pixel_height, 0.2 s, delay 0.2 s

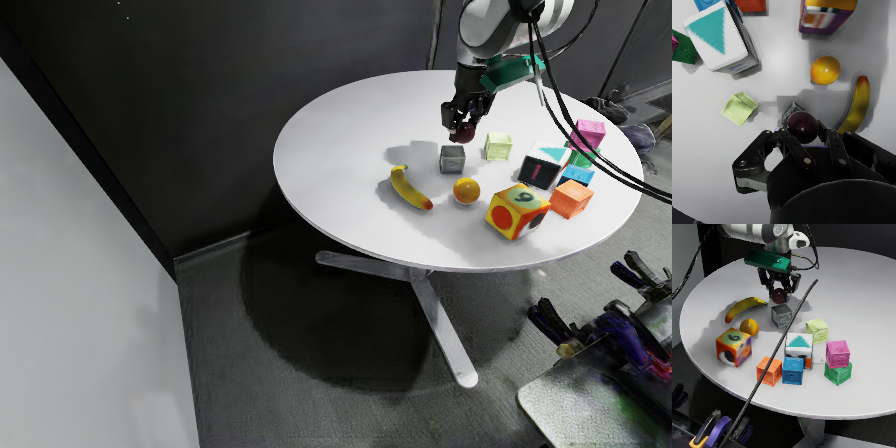R 267 423 693, 1 100 0, -88 1 -48, 52. Camera 533, -6 71 70, 100 8 0

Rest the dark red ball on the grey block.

R458137096500497501460
